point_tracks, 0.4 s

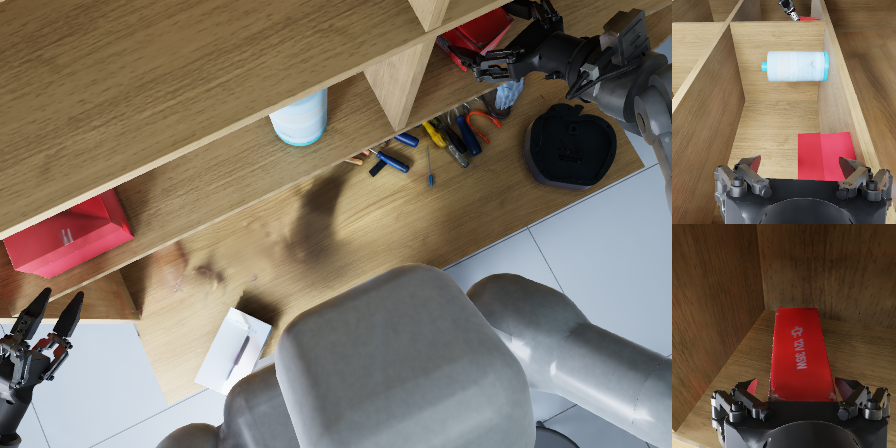R 185 -265 791, -58 -48 66, 71 -69 12, 89. L -329 85 716, 42 -89 15, 0 16 99, 89. Camera 1326, 0 -16 -99
0: (547.2, 51.2, 0.711)
1: (446.0, 52.7, 0.784)
2: (502.0, -0.5, 0.798)
10: (14.4, 387.2, 0.698)
11: (83.1, 296.5, 0.770)
12: (42.4, 292.3, 0.663)

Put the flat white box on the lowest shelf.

0: (602.4, 68.0, 0.661)
1: (489.0, 66.4, 0.734)
2: (548.9, 9.6, 0.746)
10: (14.2, 387.2, 0.698)
11: (83.2, 296.5, 0.770)
12: (42.3, 292.1, 0.662)
